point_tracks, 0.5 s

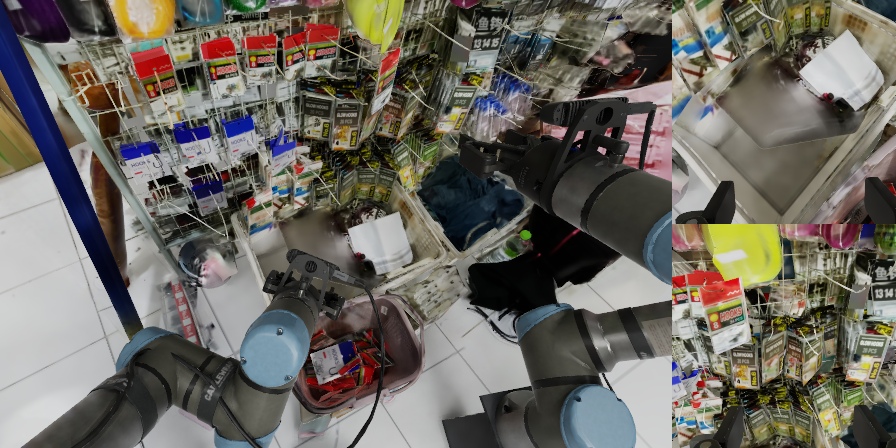R 227 -129 528, -24 -52 82, 97 -14 19, 75. L -51 121 707, 8 -9 99, 93 36 -4, 85. Camera 1229, 9 -54 -84
0: (543.3, 169.8, 0.429)
1: (457.4, 141.9, 0.519)
2: (513.3, 135.9, 0.537)
10: (299.5, 302.4, 0.588)
11: (334.7, 293.2, 0.704)
12: (286.7, 274.0, 0.709)

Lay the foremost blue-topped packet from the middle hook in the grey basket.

0: (543.1, 169.8, 0.429)
1: (457.4, 141.9, 0.519)
2: (513.2, 135.9, 0.537)
10: (249.9, 265.4, 0.639)
11: (274.2, 222.6, 0.740)
12: (222.6, 225.8, 0.717)
